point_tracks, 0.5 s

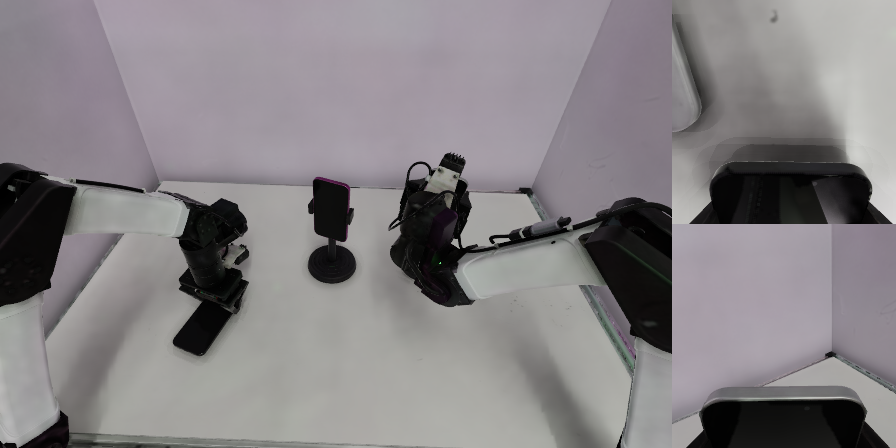R 199 -60 690, 47 -58 66, 87 41 -26, 71. L -239 162 768, -1 72 70, 93 26 -26, 72. Camera 645, 1 -76 -65
0: (422.8, 229.9, 0.611)
1: (420.6, 181.9, 0.702)
2: (467.3, 201.2, 0.678)
10: (206.4, 265.4, 0.684)
11: (239.3, 309.7, 0.756)
12: (201.7, 295.5, 0.780)

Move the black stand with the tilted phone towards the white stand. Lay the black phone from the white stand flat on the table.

0: (422.8, 229.9, 0.611)
1: (430.7, 186.1, 0.696)
2: (456.6, 196.8, 0.683)
10: (202.5, 273.2, 0.680)
11: (225.0, 317.8, 0.749)
12: (204.3, 309.9, 0.763)
